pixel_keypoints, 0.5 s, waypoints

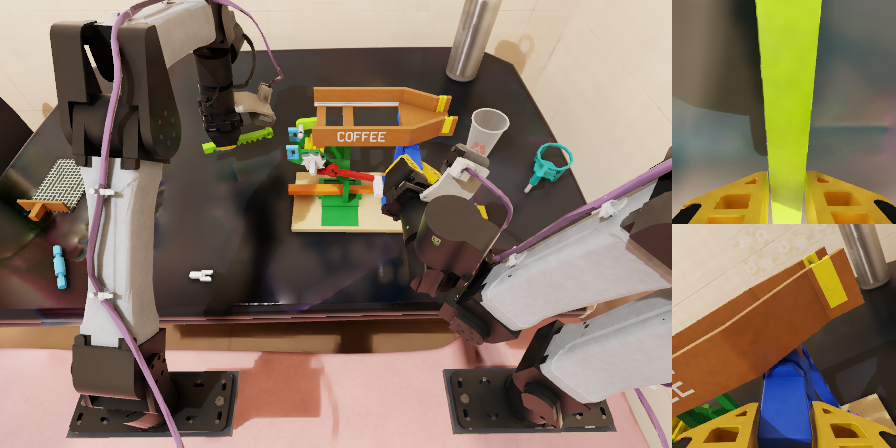R 113 -85 528, -1 -82 58, 87 27 41, 21. L -222 -165 720, -13 58 80, 36 78 -51, 14. Camera 547, 0 -57 -82

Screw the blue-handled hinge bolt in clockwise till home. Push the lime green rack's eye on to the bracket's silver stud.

R591513500580403499576417498 L382298501390383505389373495
